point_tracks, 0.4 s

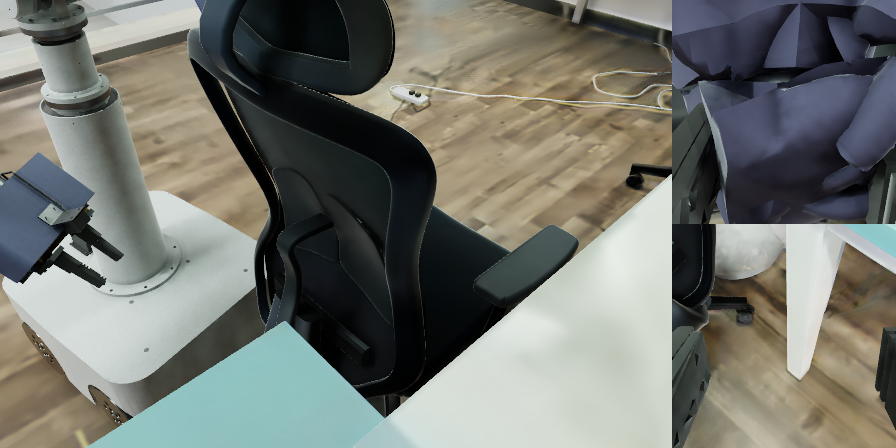R -301 54 681, 70 61 37, -15 63 -76, 41. L -135 -282 1325, 48 78 -40, -86 33 -40, 28. Camera 1353, 0 -77 -64
0: (17.8, 207.6, 0.636)
1: (114.5, 249.8, 0.704)
2: (91.8, 282.1, 0.658)
10: (261.8, 80.1, 1.373)
11: (273.5, 114.4, 1.316)
12: (290.8, 109.8, 1.335)

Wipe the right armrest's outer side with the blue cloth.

0: (17.9, 207.8, 0.636)
1: (114.6, 249.9, 0.704)
2: (91.7, 282.4, 0.657)
10: (267.6, 68.8, 1.335)
11: (285.0, 103.7, 1.287)
12: (292.2, 101.8, 1.295)
